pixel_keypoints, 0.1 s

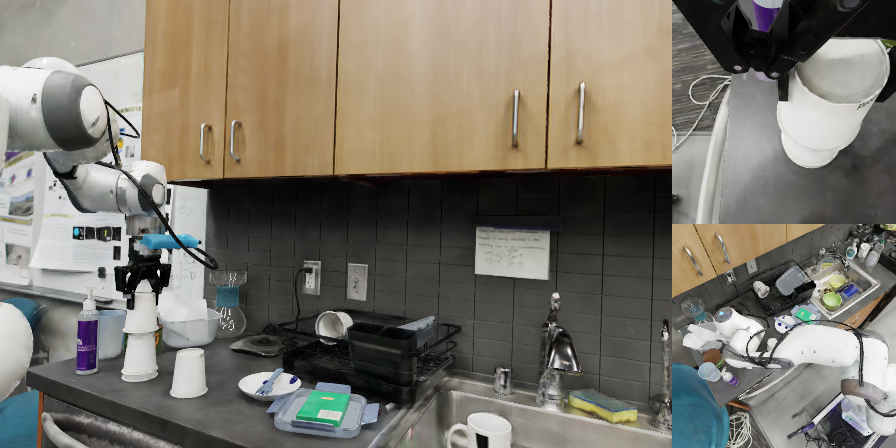R -471 196 1027, -4 100 -1, 48 3 88, 63. Camera 381, 3 -100 1

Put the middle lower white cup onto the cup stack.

R310567502294644506322637500
